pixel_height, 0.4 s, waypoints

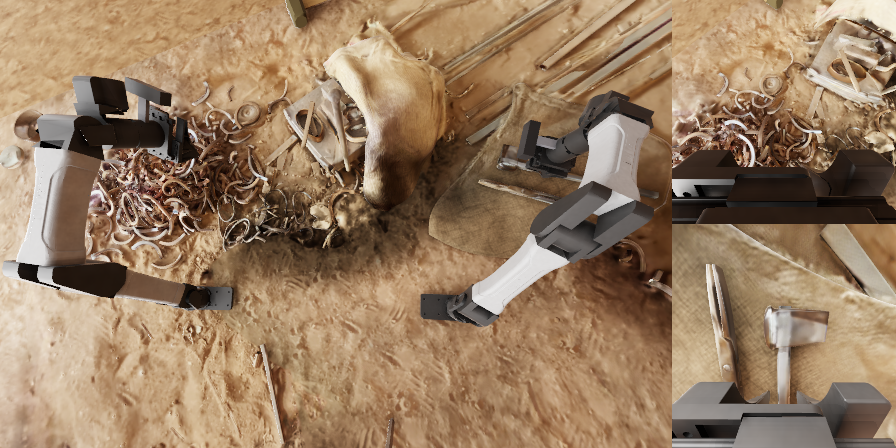R 520 767 263, -7 100 2, 29 0 96, 40. L -452 590 284, 21 88 43, 90 -1 -44, 50. Camera 794, -11 98 15, 99 11 0

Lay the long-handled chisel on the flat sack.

R563162080503501497501 L187152203
